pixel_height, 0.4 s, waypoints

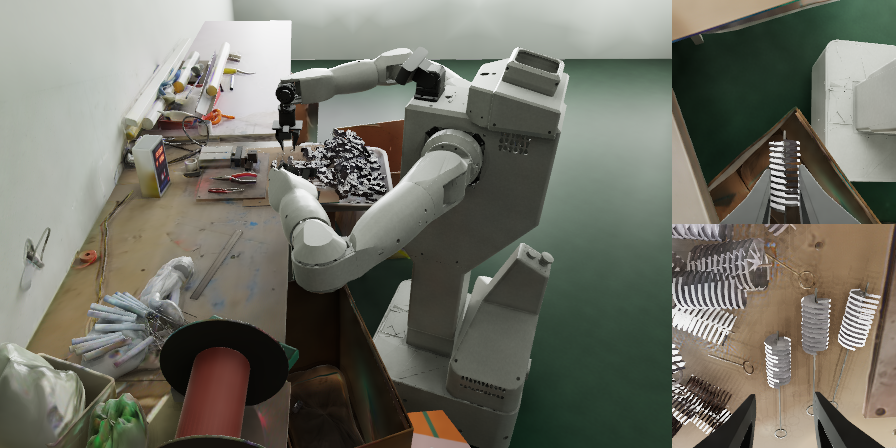R -168 959 1882, 0 100 0, -100 0 1, 36. L -75 958 1458, 28 83 49, 93 -11 -34, 17. Camera 1021, 0 56 83, 100 0 0

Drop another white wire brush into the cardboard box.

R289147063500500500499 L320234036505517507494
